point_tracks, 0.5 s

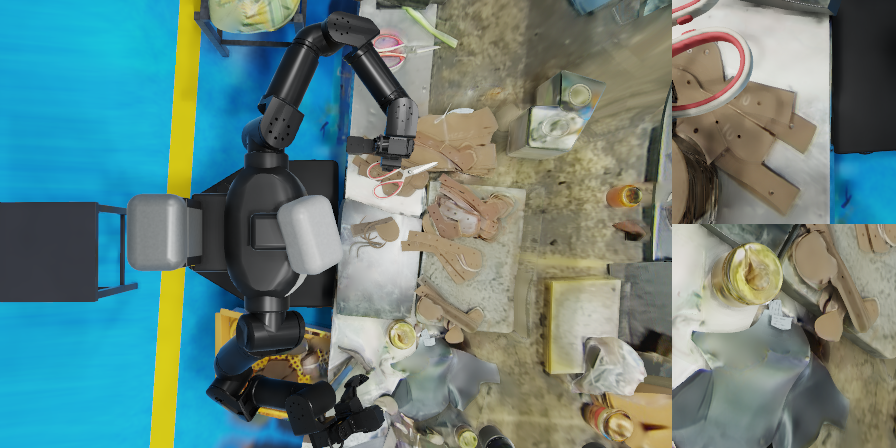R 112 473 1735, 53 -18 83, 39 92 -5, 92. L 151 -185 1866, -3 8 100, 10 -99 8, 8. Camera 2000, 0 -2 -100
0: (354.6, 411.7, 1.636)
1: (368.3, 374.5, 1.738)
2: (384.1, 412.0, 1.733)
10: (391.0, 154.9, 1.747)
11: (386.7, 157.8, 1.867)
12: (385.8, 167.1, 1.865)

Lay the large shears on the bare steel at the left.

10: (378.5, 79.7, 1.753)
11: (372.3, 86.8, 1.873)
12: (372.8, 93.4, 1.872)
